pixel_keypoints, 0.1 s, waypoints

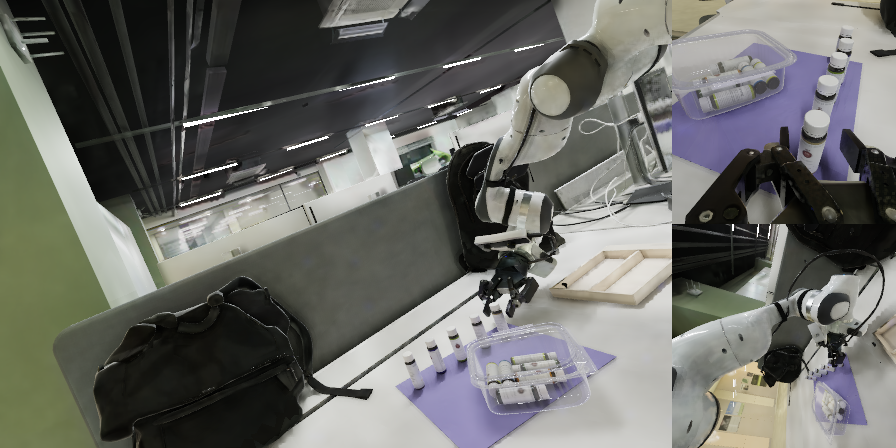R 382 207 783, -53 67 -52, -56 19 81, 49. Camera 431, -37 -93 -5

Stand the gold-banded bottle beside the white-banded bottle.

R675540520677593521647594526
